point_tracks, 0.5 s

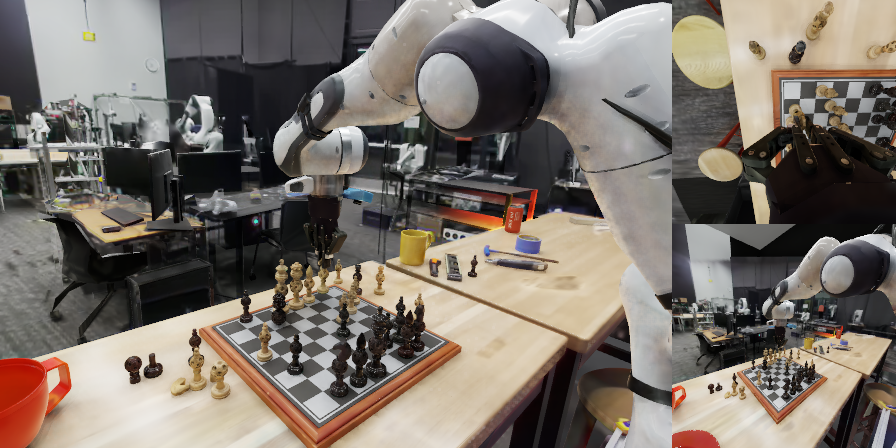R -28 90 868, -2 97 25, 66 20 -73, 11. Camera 418, 5 -97 -25
0: (324.5, 212.5, 0.838)
1: (320.1, 260.1, 0.880)
2: (328.3, 263.6, 0.857)

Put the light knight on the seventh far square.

0: (325.0, 218.9, 0.849)
1: (320.5, 266.2, 0.886)
2: (325.8, 268.7, 0.871)
